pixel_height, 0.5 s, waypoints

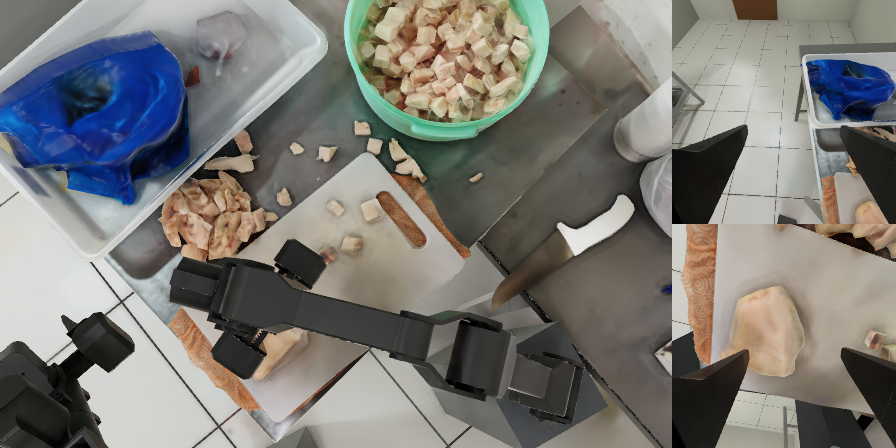R -84 1090 62, 4 100 -1, 56 -1 83, 86. L -337 886 8, -50 65 57, 75 0 66, 86. Camera 1226, 0 99 17, 100 0 0

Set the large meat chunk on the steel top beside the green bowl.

R253319135500510499499 L036350340
